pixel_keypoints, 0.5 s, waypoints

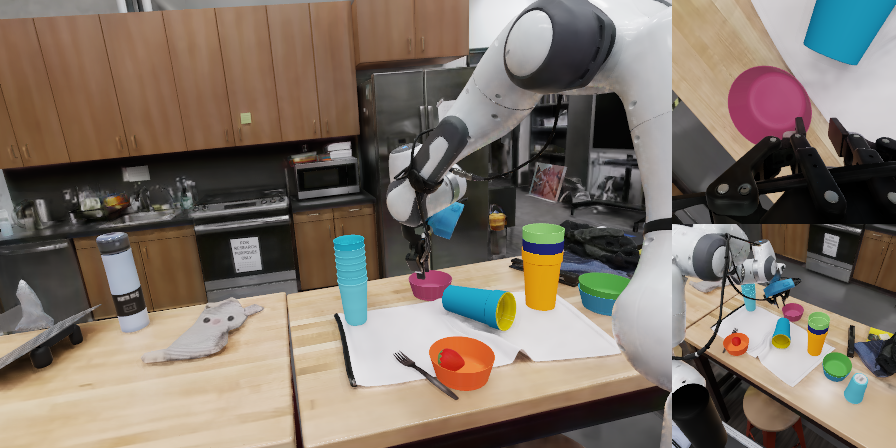R 228 124 1007, 22 86 45, -46 50 -73, 31. Camera 494, -10 -96 -25

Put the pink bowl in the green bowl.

R582537524590584525584604519
